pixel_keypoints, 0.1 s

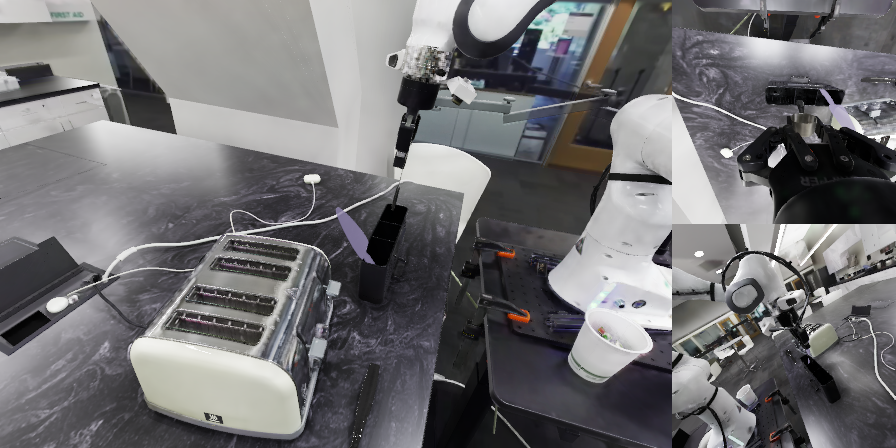R 142 -142 715, -14 84 52, -30 46 -83, 41. Camera 550, 4 -83 -56

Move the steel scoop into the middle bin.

R578329471565411457563416505
